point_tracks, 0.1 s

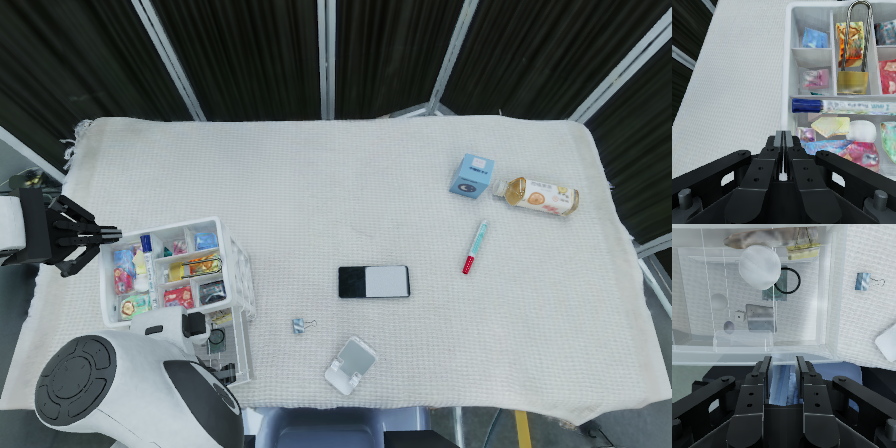R -209 257 597, 1 41 91, 98 -19 8, 22. L -383 18 621, 41 0 91, 23 97 -11, 1. Camera 851, 1 -36 -93
0: (177.4, 381.7, 0.488)
1: (193.7, 386.0, 0.595)
2: (220.0, 380.0, 0.599)
10: (23.7, 237.1, 0.511)
11: (109.2, 241.2, 0.619)
12: (107.1, 228.8, 0.622)

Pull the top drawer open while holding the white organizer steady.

0: (177.8, 382.0, 0.474)
1: (194.7, 387.8, 0.581)
2: (221.6, 381.6, 0.584)
10: (25.3, 239.6, 0.514)
11: (110.4, 243.6, 0.622)
12: (108.6, 232.1, 0.624)
